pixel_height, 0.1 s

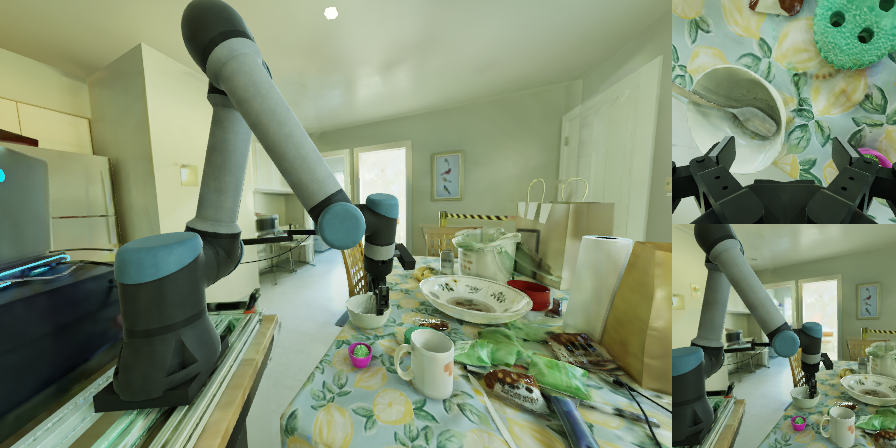R 102 271 576, -2 95 31, 6 31 -95, 85. Camera 388, 0 9 100, 100 3 0

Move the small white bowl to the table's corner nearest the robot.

R375300117500500500496
